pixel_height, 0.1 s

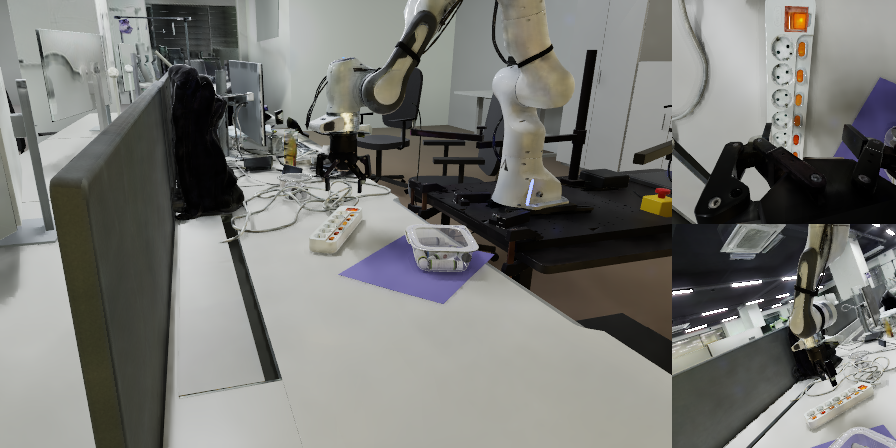R 19 352 1324, 0 100 0, 96 0 -28, 83. Camera 483, 0 32 95, 100 1 0

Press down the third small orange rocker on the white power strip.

done
